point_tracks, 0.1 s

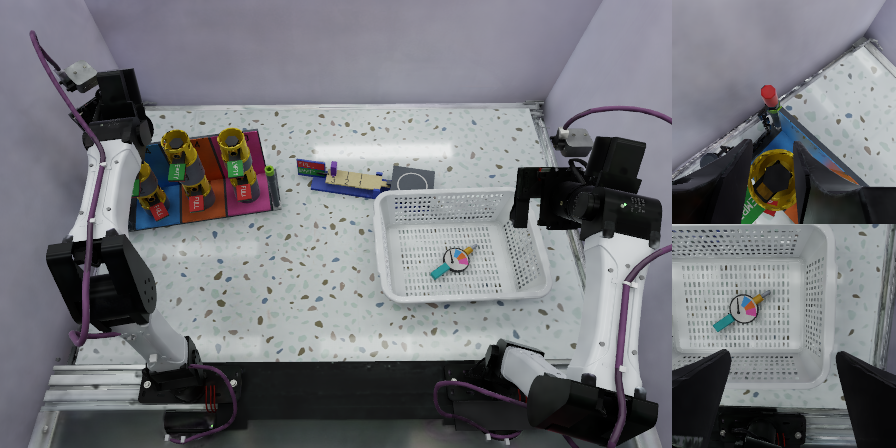R 365 -21 815, -2 -19 98, 100 -1 2, 84. L -457 -175 908, -72 -22 66, 59 -69 42, 35. Camera 967, 0 -49 -87
0: (575.0, 225.1, 0.697)
1: (510.3, 212.9, 0.814)
2: (568.0, 212.0, 0.816)
10: (132.7, 142.3, 0.828)
11: (118.4, 128.2, 0.919)
12: (96.4, 144.8, 0.897)

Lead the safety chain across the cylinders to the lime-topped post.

0: (575.0, 225.1, 0.697)
1: (510.0, 212.9, 0.814)
2: (568.3, 212.0, 0.815)
10: (129.7, 139.2, 0.848)
11: (112.7, 125.2, 0.935)
12: (92.2, 142.4, 0.912)
